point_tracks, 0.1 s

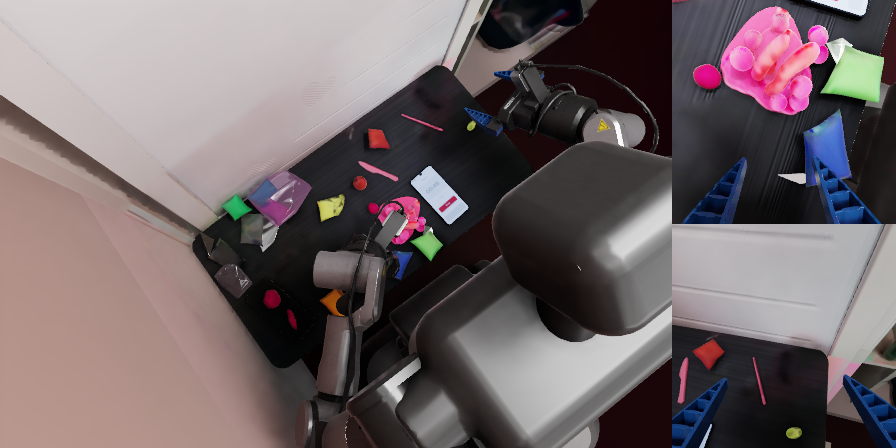R 315 -276 1112, -64 -41 65, 63 -76 15, 101. L 98 64 1194, 26 -11 96, 83 54 -16, 55. Camera 1243, 0 -16 -99
0: (535.2, 108.8, 1.035)
1: (467.8, 114.4, 1.104)
2: (501.7, 73.0, 1.121)
10: (368.5, 261.8, 1.079)
11: (393.2, 261.4, 1.188)
12: (365.4, 243.2, 1.201)

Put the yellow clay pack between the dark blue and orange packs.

10: (366.3, 260.7, 1.080)
11: (391.1, 260.4, 1.189)
12: (363.0, 241.7, 1.201)
